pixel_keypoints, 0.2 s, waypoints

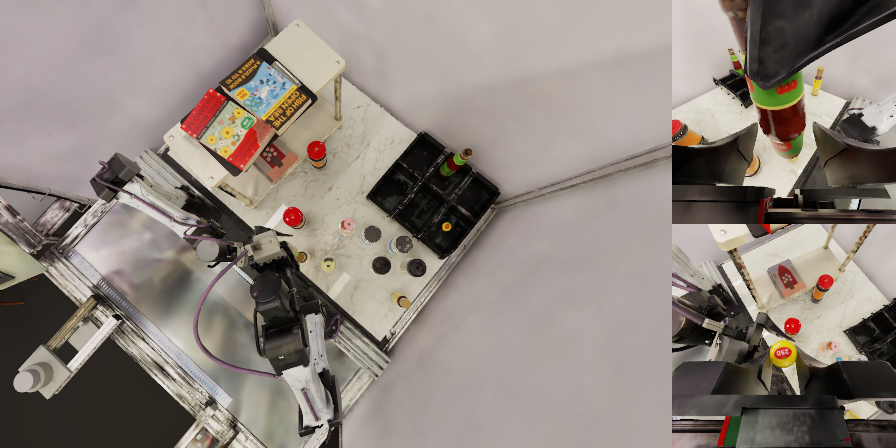R -148 56 674, -27 -75 60, 95 -31 3, 34. L -140 80 778, 100 0 0, 0 100 -9, 86. Camera 1024, -1 -13 -99

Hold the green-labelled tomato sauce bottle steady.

R448603474432537465447530465 L413541495455568491454513494
